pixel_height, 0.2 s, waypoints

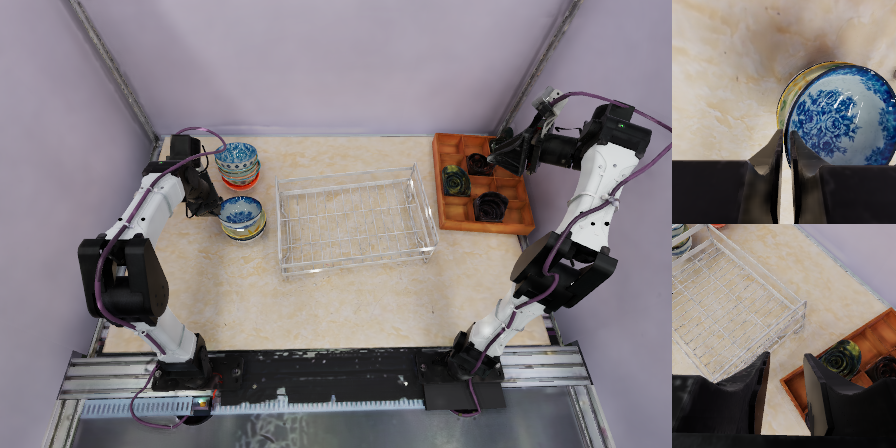R 357 587 530, -76 32 57, 61 2 79, 30. L -298 797 507, -4 91 41, 89 -16 42, 4. Camera 924, 2 86 51, 100 -2 0

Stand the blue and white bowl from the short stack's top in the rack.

R496152338501500500501 L211195198503501498496
